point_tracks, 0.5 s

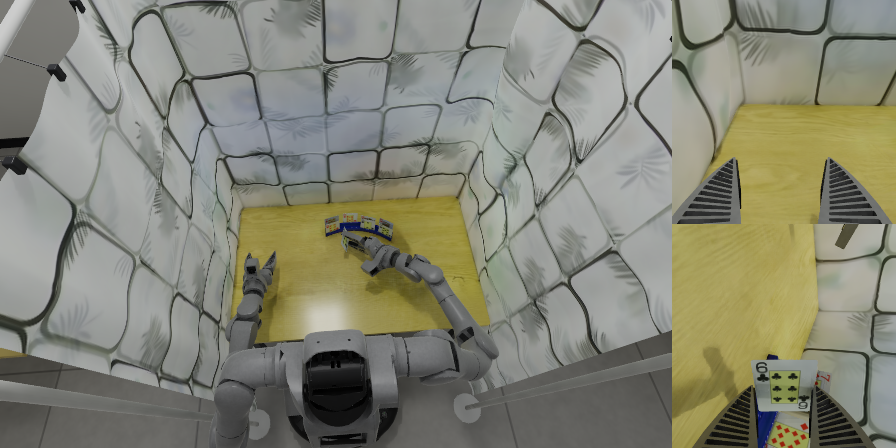R 49 60 1534, -69 -29 66, -40 -61 -69, 59. L -291 123 1484, -5 -50 86, 100 -8 1, 89. Camera 1447, -3 -49 -87
0: (370.2, 248.6, 1.455)
1: (351.6, 244.2, 1.561)
2: (344.3, 233.0, 1.507)
10: (258.2, 274.1, 1.381)
11: (276.1, 254.2, 1.485)
12: (248.4, 256.3, 1.484)

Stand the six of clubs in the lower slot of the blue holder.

0: (372.7, 245.7, 1.458)
1: (347.8, 244.4, 1.540)
2: (347.6, 229.8, 1.510)
10: (258.2, 274.1, 1.381)
11: (276.2, 254.2, 1.485)
12: (248.3, 256.3, 1.484)
